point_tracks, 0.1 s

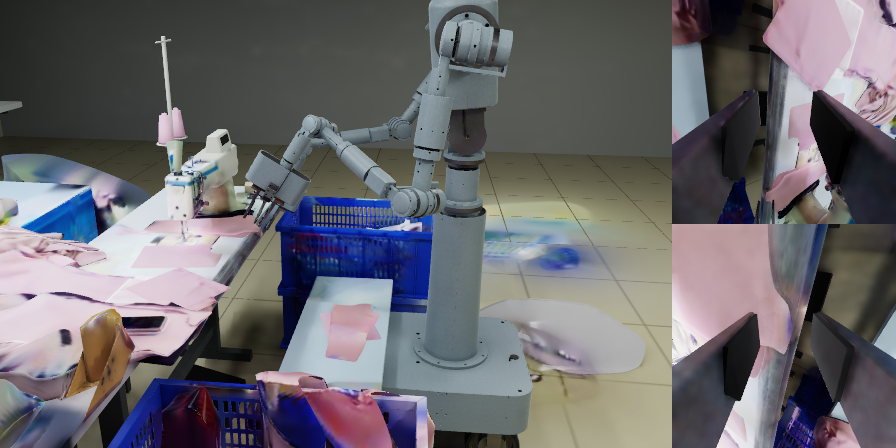R -257 -6 2208, -50 82 28, 87 46 20, 41. L -227 -19 1753, -53 79 30, -85 -50 -17, 39. Base. Head 0 47. Camera 1088, 0 -94 -34
0: (278.7, 193.8, 2.175)
1: (254.8, 218.4, 2.202)
2: (270.3, 226.4, 2.214)
10: (275.8, 182.2, 1.717)
11: (244.7, 211.9, 1.748)
12: (263.3, 222.6, 1.758)
base: (0.000, 0.000, 0.000)
head: (0.000, 0.816)

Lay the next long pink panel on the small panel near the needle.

0: (278.7, 194.8, 2.176)
1: (254.9, 219.5, 2.203)
2: (270.1, 227.3, 2.215)
10: (275.9, 182.2, 1.717)
11: (244.6, 211.8, 1.748)
12: (263.4, 222.7, 1.758)
